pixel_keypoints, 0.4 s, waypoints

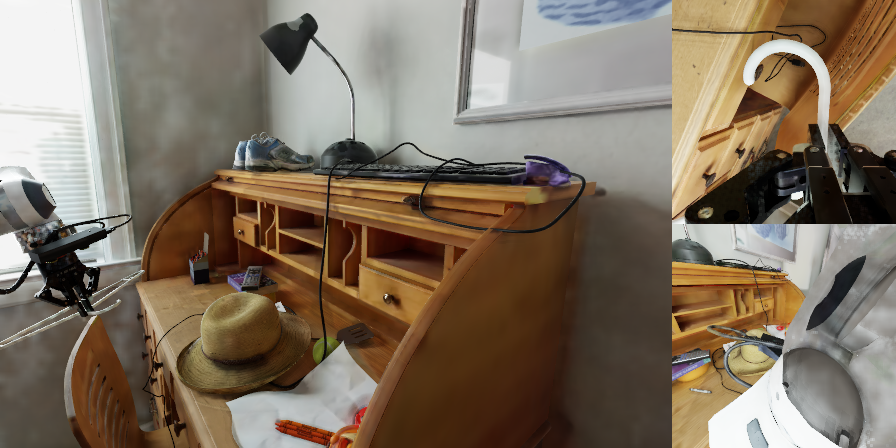R -592 204 787, 30 92 26, -44 37 -82, 7. Camera 451, 0 -98 -18

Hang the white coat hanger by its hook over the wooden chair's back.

R163607360218660372210670374
